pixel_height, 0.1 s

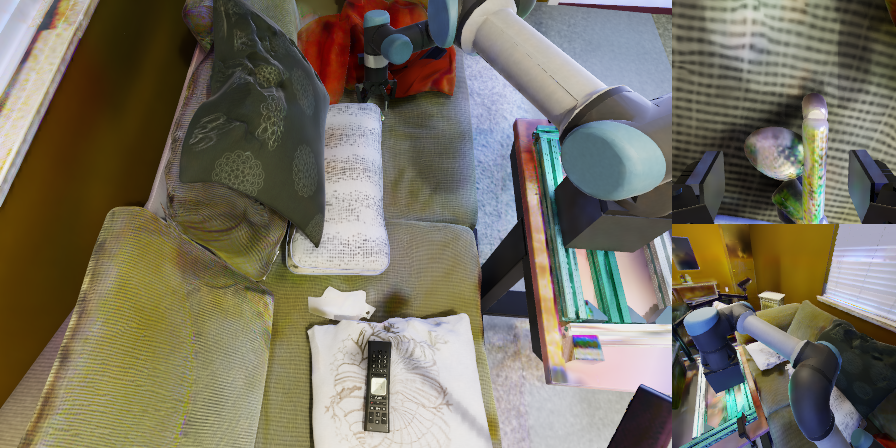R 129 1121 1002, 5 95 -31, 99 -1 15, 56. Camera 1154, 0 89 45, 100 0 0

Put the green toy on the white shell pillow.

R376111019500500500500
